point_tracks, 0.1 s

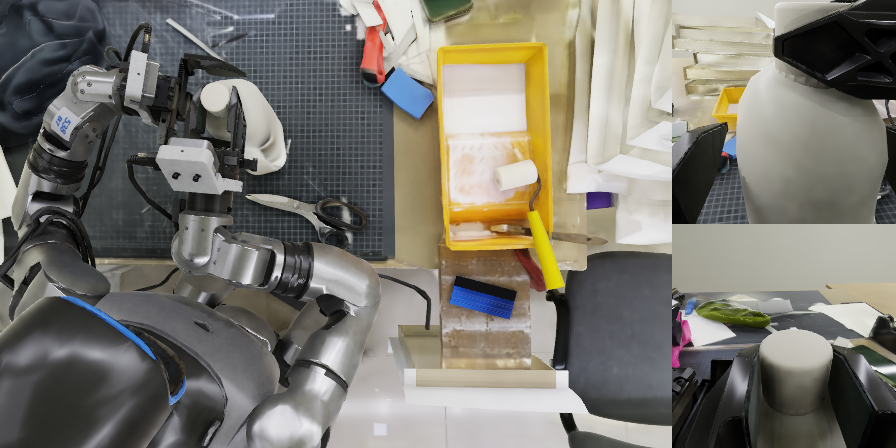R -130 -142 486, 9 -100 -2, 99 9 -5, 31. L -127 -141 535, 99 14 -5, -14 99 -2, 81. Camera 698, -5 0 -100
0: (209.5, 203.8, 0.488)
1: (195.8, 94.2, 0.488)
2: (241.0, 97.4, 0.485)
10: (137.0, 96.1, 0.541)
11: (225.9, 149.5, 0.534)
12: (238.2, 67.5, 0.536)

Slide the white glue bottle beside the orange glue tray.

0: (208.3, 204.6, 0.489)
1: (208.3, 96.3, 0.488)
2: (226.0, 97.5, 0.487)
10: (135.4, 95.4, 0.540)
11: (223.9, 149.3, 0.531)
12: (236.5, 66.5, 0.533)
